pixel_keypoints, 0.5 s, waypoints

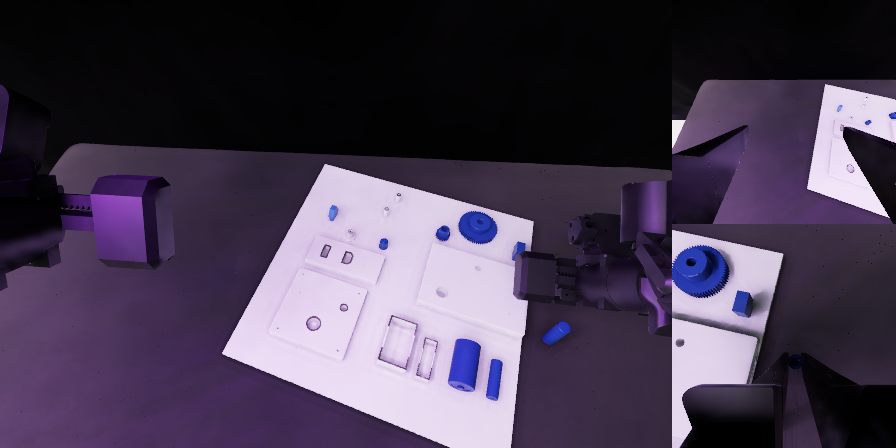R 328 86 552, 7 14 99, 99 11 -9, 11. L -205 -23 336, 6 -26 96, 100 6 -5, 86. Camera 540, 0 -58 -82

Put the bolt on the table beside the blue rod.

R776597518715593514733597514 L139520500328466500207455500
